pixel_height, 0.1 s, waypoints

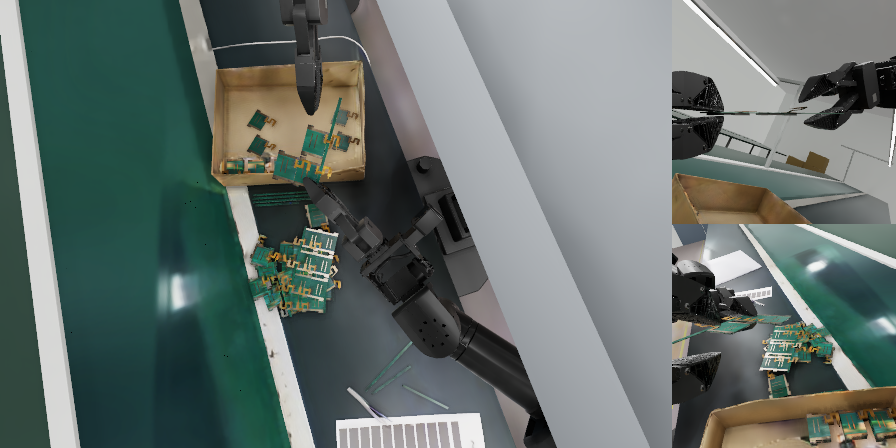R -39 480 297, 3 68 -73, 12 72 68, 27. L -47 538 183, -69 -21 69, 13 91 40, 3. Camera 766, 0 98 20, 100 0 0

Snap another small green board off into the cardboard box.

R313113281486502501495 L309183228500500500497
